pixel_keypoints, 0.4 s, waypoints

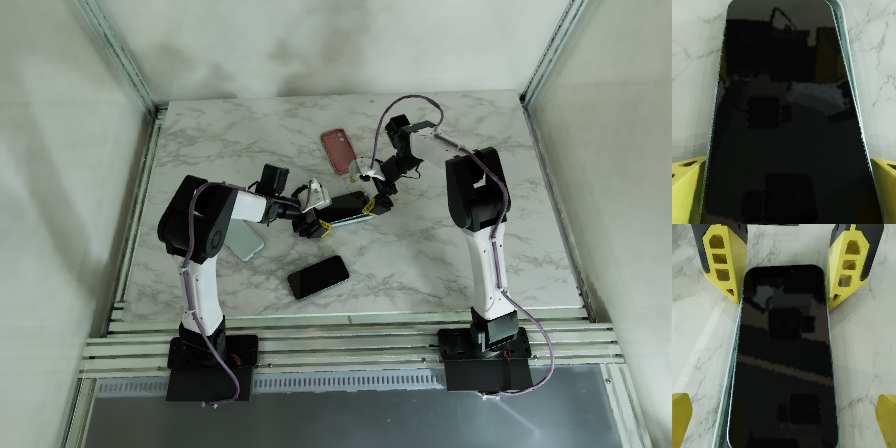R 63 -77 1080, -71 52 49, -31 -84 45, 93. L -32 -27 1107, 78 11 61, 24 86 -45, 75. Camera 985, -2 -46 -89

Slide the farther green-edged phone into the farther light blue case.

R554423510525487512511430507 L450476500492506502484465498
